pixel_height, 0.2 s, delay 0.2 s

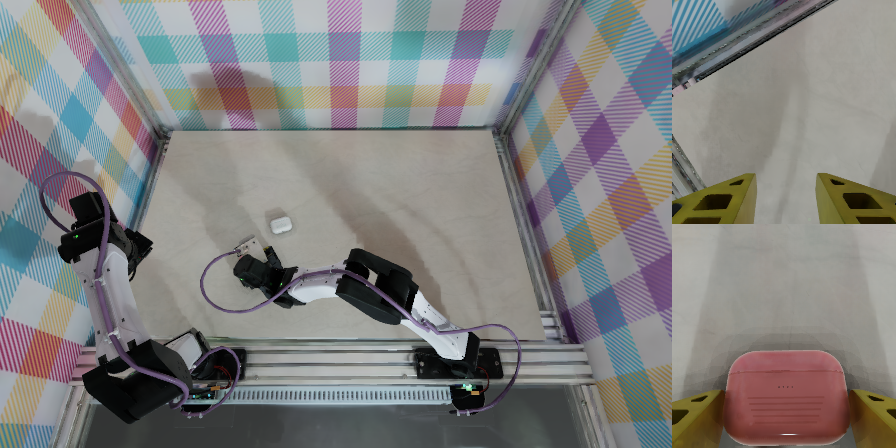R -241 924 420, -48 57 67, 81 -1 59, 60. L -468 750 346, -30 91 28, 52 -8 85, 29. Camera 942, -1 87 50, 100 1 0

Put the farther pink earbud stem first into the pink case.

R253260018500500500465 L132259192500500500499
